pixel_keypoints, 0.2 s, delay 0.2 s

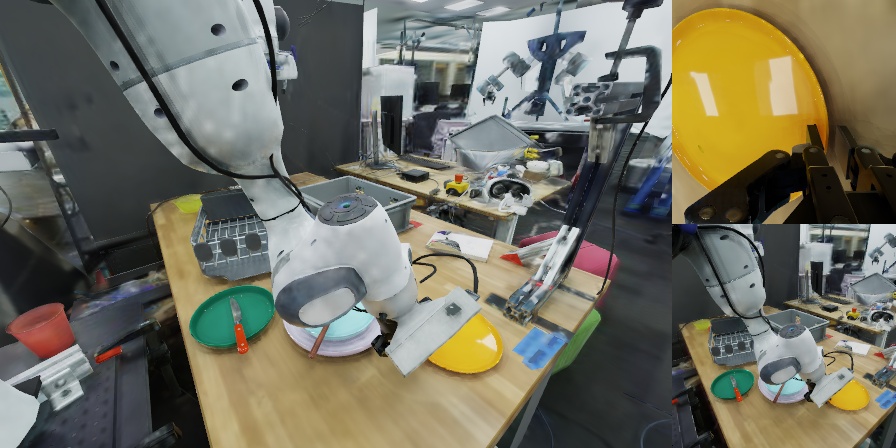R 150 230 502, 41 73 55, -80 57 -16, 17. Camera 447, -5 -90 -43

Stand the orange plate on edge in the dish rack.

R563633500590674499573696498
